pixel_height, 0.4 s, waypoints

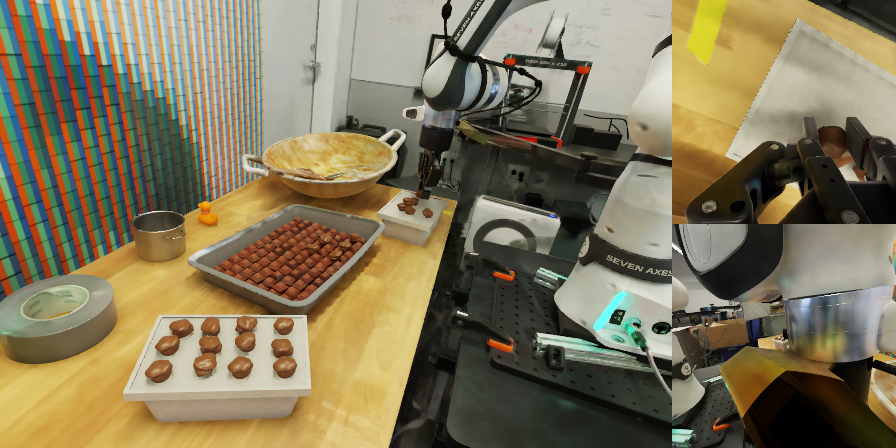R 255 324 905, 0 100 1, 3 1 -100, 23. Camera 414, 4 43 90, 100 -9 0

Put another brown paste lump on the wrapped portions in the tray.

R430180125499500499499
